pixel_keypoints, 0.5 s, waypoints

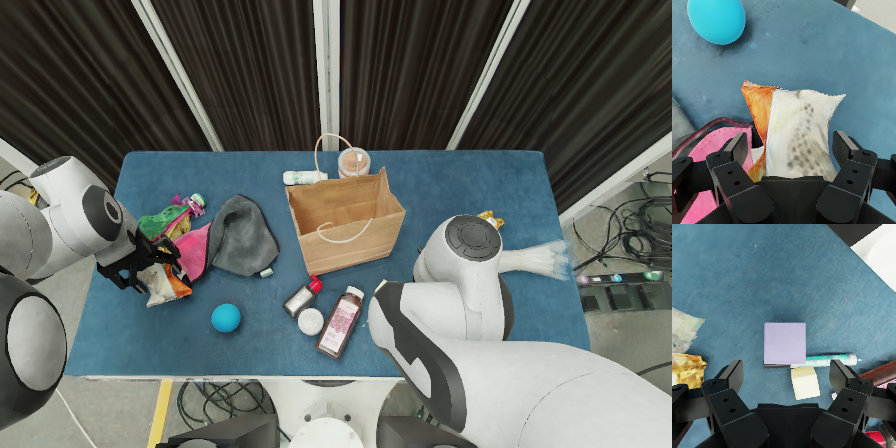R 176 146 768, 1 40 92, -78 58 -24, 76. L -399 125 848, 23 67 70, -84 50 -21, 74. Camera 885, -2 -39 -92

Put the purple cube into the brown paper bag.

R598583500600585499569626501 L293530489315590496337571486
